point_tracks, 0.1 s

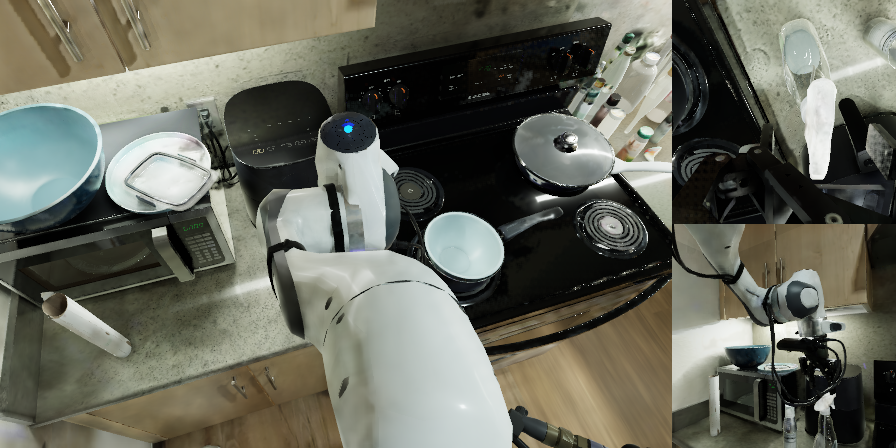R 19 12 829, 1 36 93, -100 -4 3, 70. Camera 1007, 0 -54 -84
0: (346.0, 205.3, 0.717)
1: (368.2, 230.9, 0.827)
2: (322.7, 229.0, 0.830)

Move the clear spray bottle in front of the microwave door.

0: (345.1, 204.9, 0.720)
1: (367.1, 230.2, 0.831)
2: (321.9, 228.4, 0.833)
